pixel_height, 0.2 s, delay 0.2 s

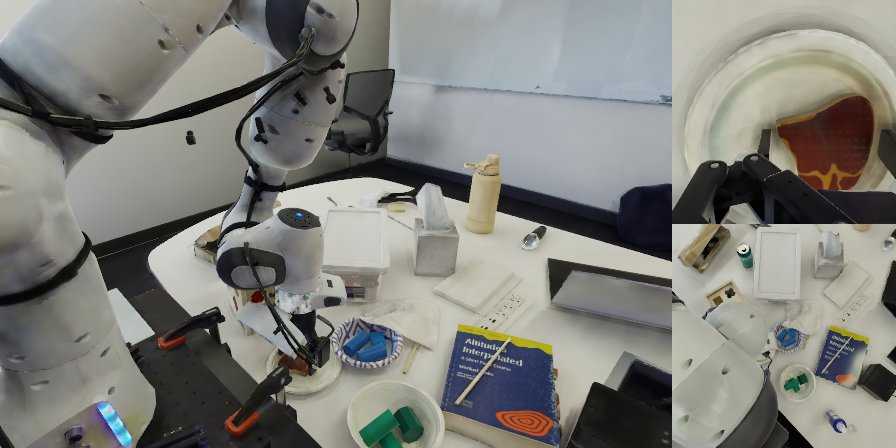R -92 610 606, -8 99 7, -80 -11 59, 78. Camera 622, -1 44 90, 100 2 0

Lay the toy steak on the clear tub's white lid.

R296362012499500500499
